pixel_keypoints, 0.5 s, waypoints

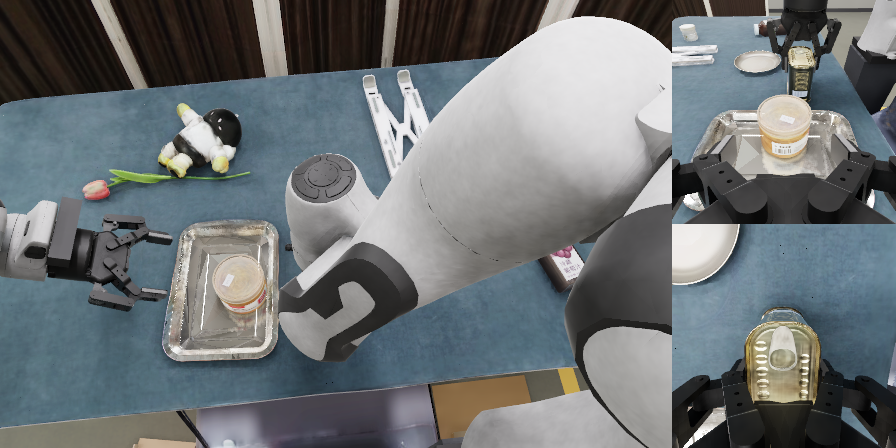R -14 109 801, 0 48 88, 7 87 -48, 51. L -266 66 768, 87 18 46, 7 87 -49, 85. Camera 824, -1 -49 -87

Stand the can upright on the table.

R492555505491584495493617515 L246546500327613498333517501
